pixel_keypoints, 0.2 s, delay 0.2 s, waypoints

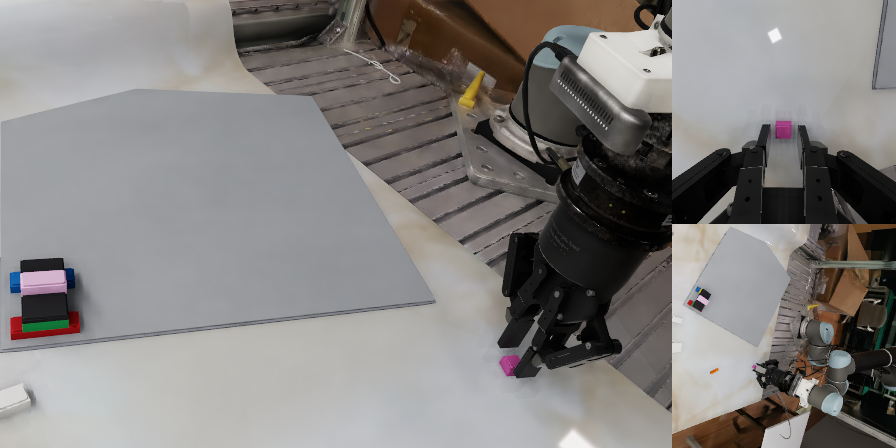R 167 114 583, -25 76 61, -28 -65 70, 28. Camera 427, 25 -75 -61

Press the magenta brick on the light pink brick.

R743552507693724510670666504
